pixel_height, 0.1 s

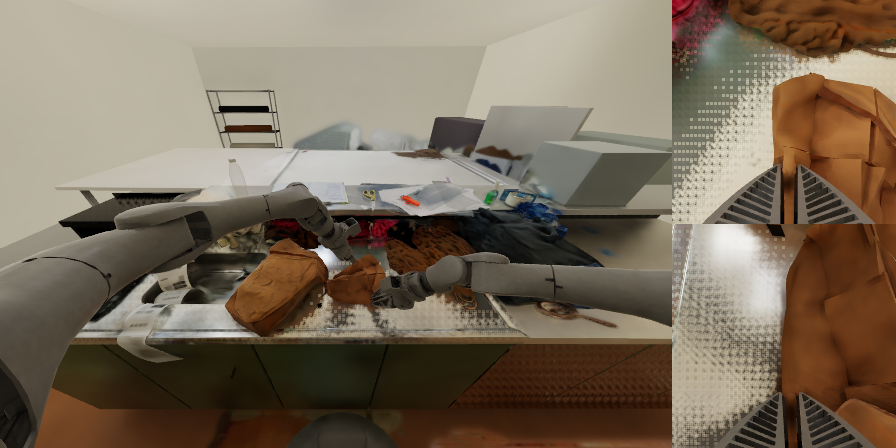R 142 625 434, -47 82 33, 1 -37 93, 8. L 73 551 563, 42 86 29, 48 6 -87, 8. Base. Camera 661, 0 54 84, 100 0 0

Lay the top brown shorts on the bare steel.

R375301033500500499492 L357264122498500500492 B500500500
